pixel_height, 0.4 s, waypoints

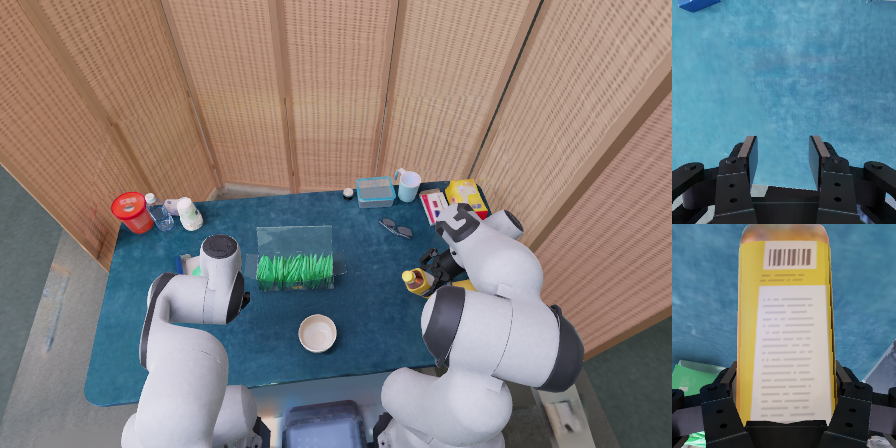R 269 1058 518, -53 84 -10, 28 6 -96, 54. L -288 1025 418, -18 98 -2, 97 18 12, 36. Camera 1228, 1 82 57, 100 -2 0

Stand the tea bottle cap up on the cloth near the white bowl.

R383307149486512549460 L224310203500500500499
